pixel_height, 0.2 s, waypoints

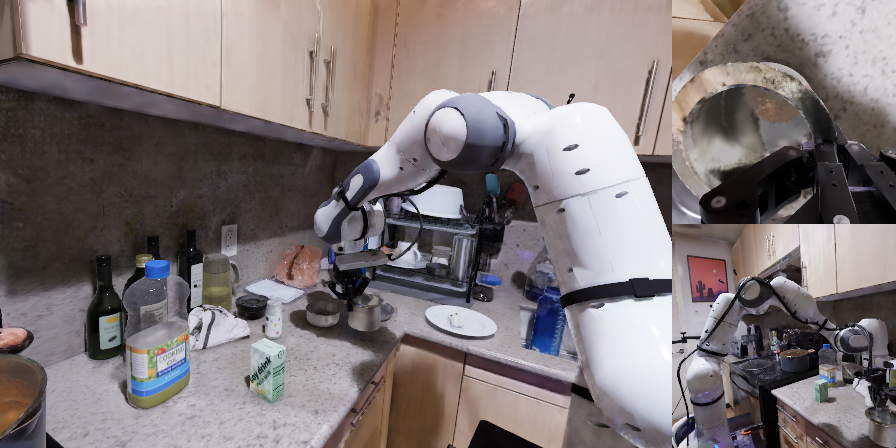R 65 379 891, 11 99 3, -94 12 -32, 5. Camera 470, 1 16 99, 100 -7 0

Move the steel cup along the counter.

R347311072500500501495
